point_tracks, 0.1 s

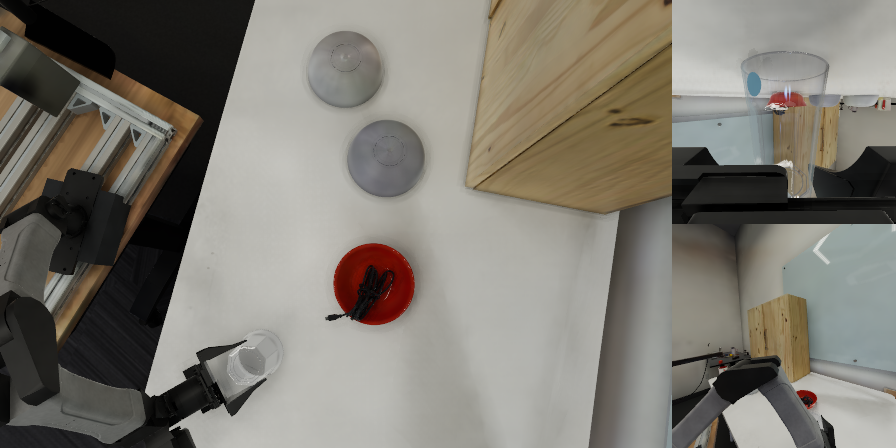R -151 244 754, 85 -43 30, -48 -87 13, 71. Camera 916, 0 -14 -99
0: (185.1, 400.9, 0.719)
1: (262.3, 386.8, 0.748)
2: (238.6, 339.8, 0.760)

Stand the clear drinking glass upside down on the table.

0: (185.1, 400.9, 0.719)
1: (262.7, 387.6, 0.748)
2: (238.2, 339.0, 0.760)
